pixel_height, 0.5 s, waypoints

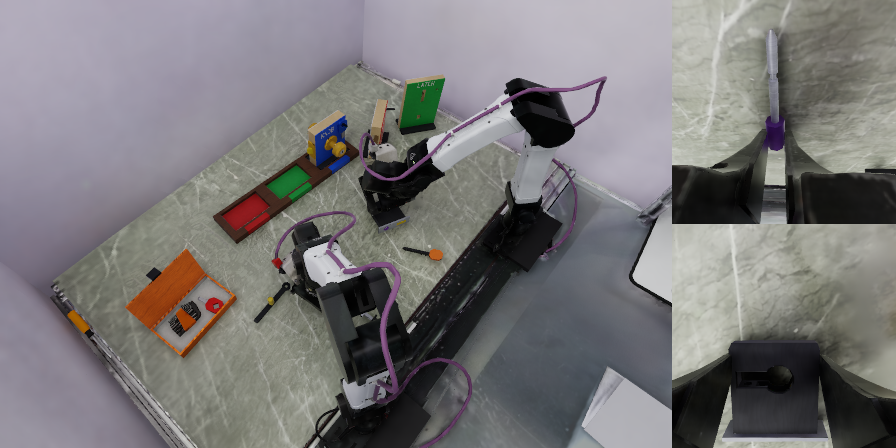R 126 915 657, -27 79 55, 91 2 42, 74. L -10 922 355, -5 100 2, 61 1 79, 14. Camera 939, 0 84 54, 100 0 0

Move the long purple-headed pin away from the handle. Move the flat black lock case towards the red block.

R382203023500500499515 L329311016501499501515
